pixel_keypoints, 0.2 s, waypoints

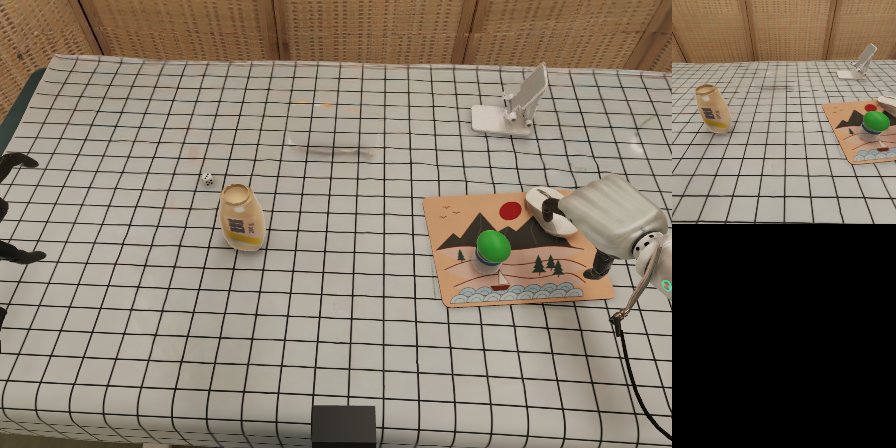R 322 28 694, -16 50 85, -43 -81 40, 82, tips -19 82 131, -31 150 141, -36 80 97, -44 81 71, -62 81 66. L -382 -17 642, 41 -2 91, -8 -100 1, 103, tips 4 68 142, 16 159 145, 22 76 85, 36 79 71, 53 80 66. Camera 699, -1 -56 -83

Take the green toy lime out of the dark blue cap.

R767449524749565516703489519t500501499i500498500
